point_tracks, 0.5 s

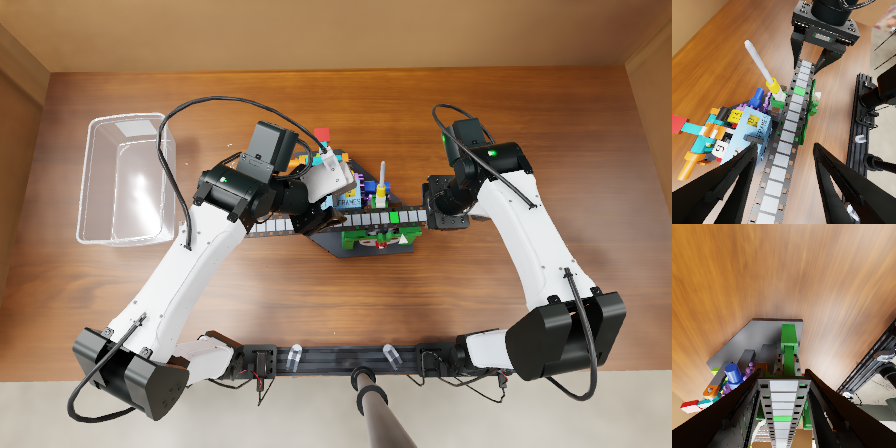R 189 -17 774, -20 29 94, 7 96 -28, 44. L -4 -34 696, 66 9 75, 34 85 -40, 59. Camera 894, -1 -30 -95
0: (458.5, 194.4, 0.662)
1: (426.9, 200.8, 0.783)
2: (431.2, 230.9, 0.765)
10: (283.9, 196.1, 0.606)
11: (341.5, 224.0, 0.680)
12: (326.9, 187.7, 0.711)

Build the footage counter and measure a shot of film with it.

0: (458.1, 197.3, 0.668)
1: (429.5, 215.1, 0.783)
2: (431.0, 224.3, 0.777)
10: (283.9, 196.1, 0.606)
11: (341.5, 224.2, 0.680)
12: (326.8, 187.5, 0.711)
